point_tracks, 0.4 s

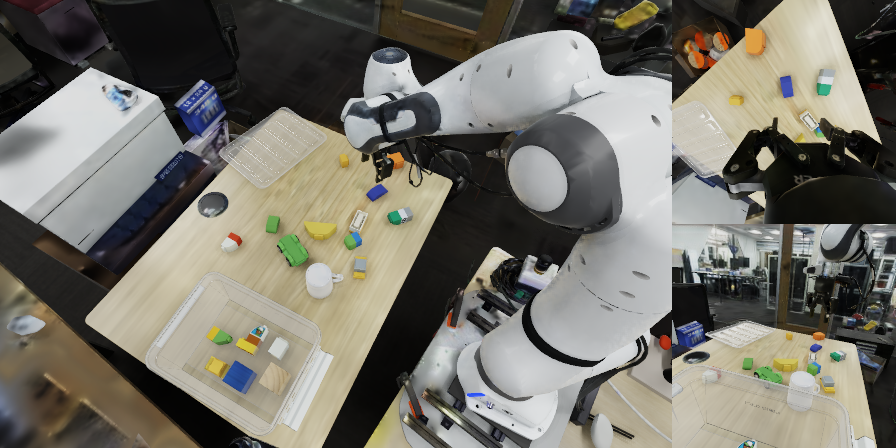R 99 -148 986, -1 51 86, 43 78 -46, 75. Camera 939, 0 -51 -86
0: (376.9, 138.4, 0.883)
1: (364.0, 157.9, 1.008)
2: (380.6, 182.5, 0.964)

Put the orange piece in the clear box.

0: (395.5, 118.5, 0.990)
1: (383.3, 137.7, 1.116)
2: (396.6, 160.0, 1.070)
